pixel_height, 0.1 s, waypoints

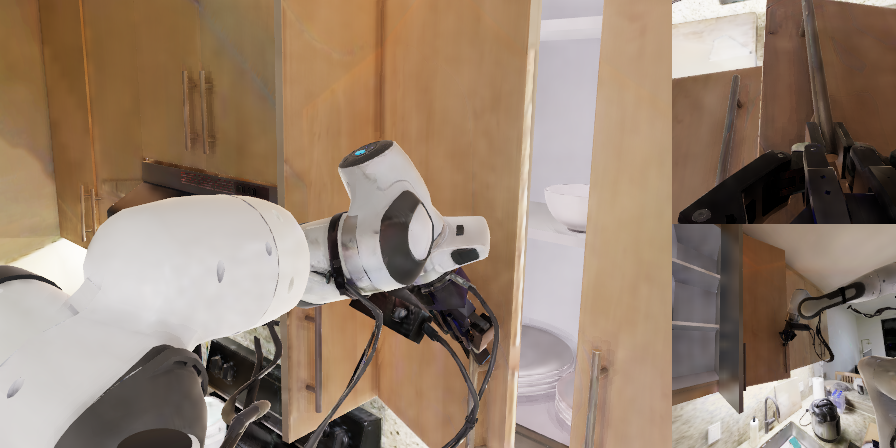R 196 369 869, 47 84 28, -50 -1 87, 14. Camera 545, 0 21 98, 100 0 0

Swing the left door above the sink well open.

R435356176499512498487
